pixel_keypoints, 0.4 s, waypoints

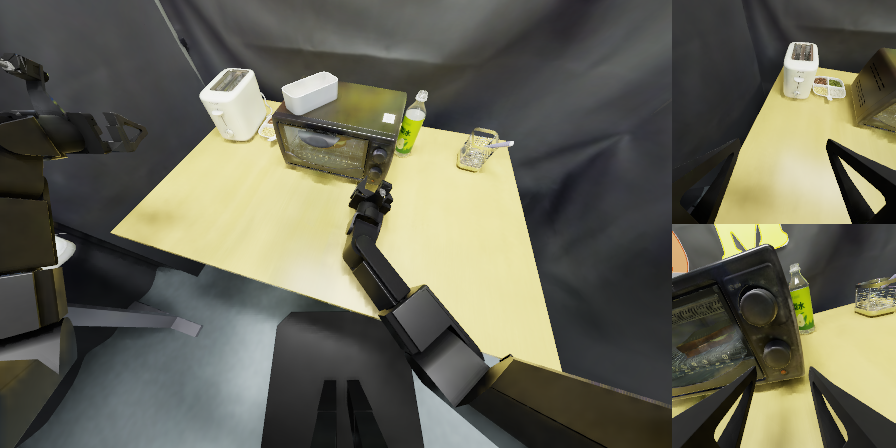R 115 -118 555, 29 -82 48, 92 38 9, 59. L -472 -202 407, 1 -50 86, 100 1 -1, 100. Base. Camera 500, 0 -50 -87

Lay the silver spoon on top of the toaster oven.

R554490417541439472568454465 L209369500313361500256361501 B500500500
